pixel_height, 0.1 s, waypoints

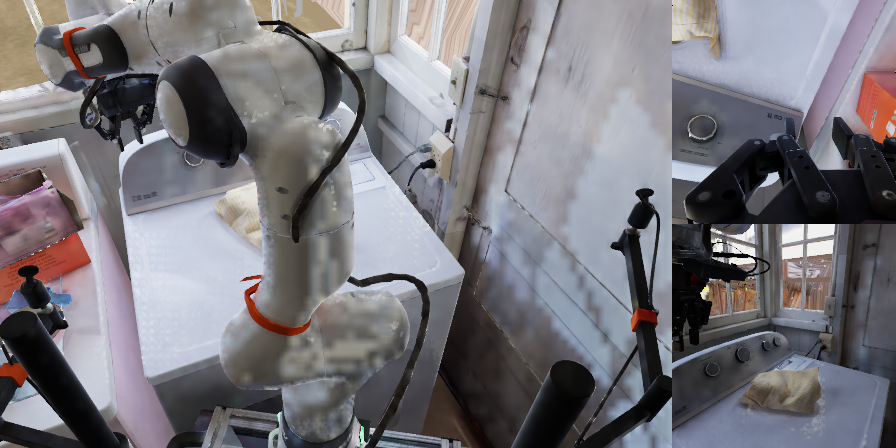R -439 602 897, -10 99 9, -75 -1 -66, 39. Camera 892, 0 68 73, 100 0 0

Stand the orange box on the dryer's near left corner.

R100140297502500503501
